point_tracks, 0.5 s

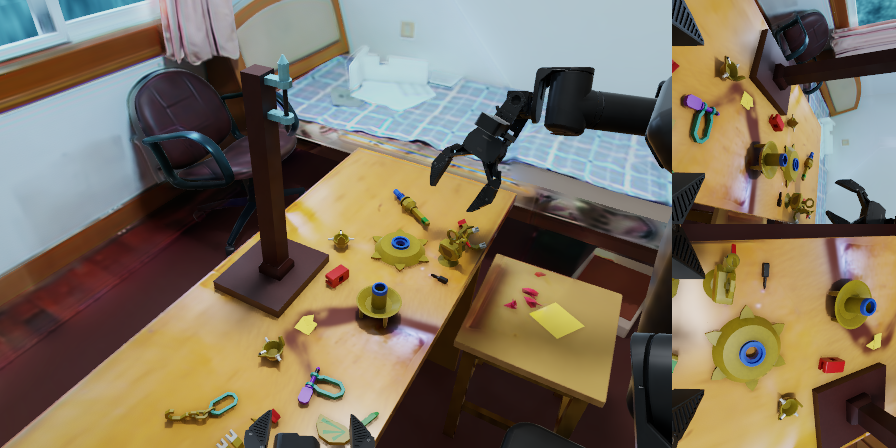R 254 -51 1109, -48 80 35, -69 -60 41, 98. L -35 267 695, -1 -30 95, 100 7 3, 108. Camera 760, 0 -79 -61
0: (479.0, 156.5, 1.067)
1: (468.9, 216.9, 1.085)
2: (428.1, 186.9, 1.133)
10: (307.5, 480.1, 0.581)
11: (356.3, 414.5, 0.697)
12: (266.2, 409.7, 0.693)

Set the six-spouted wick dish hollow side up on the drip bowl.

0: (456.3, 159.5, 1.059)
1: (455.6, 218.7, 1.093)
2: (412.2, 196.5, 1.125)
10: (338.5, 451.0, 0.650)
11: (384.0, 381.8, 0.750)
12: (300.8, 377.7, 0.755)
